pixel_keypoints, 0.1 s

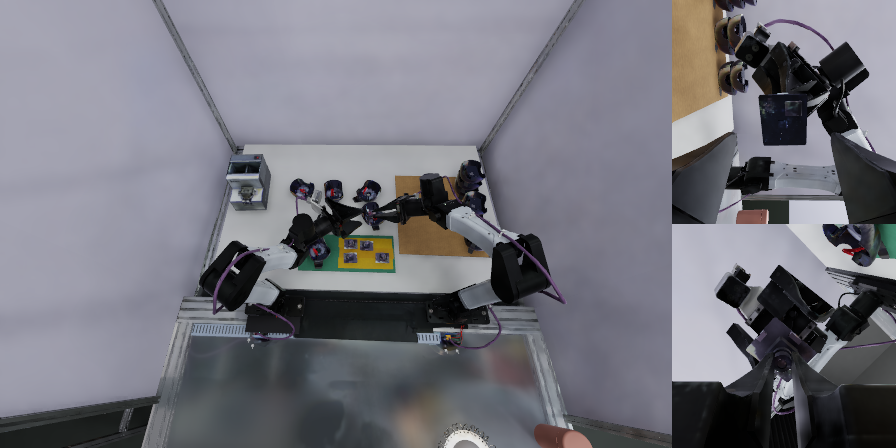R 134 -36 880, -86 6 50, 18 96 20, 15. L 69 -23 874, 82 -51 25, -3 -48 -88, 77. Camera 966, -3 -47 -88

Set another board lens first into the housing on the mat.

R578479500540479502542488498 L496515504528476510526497499
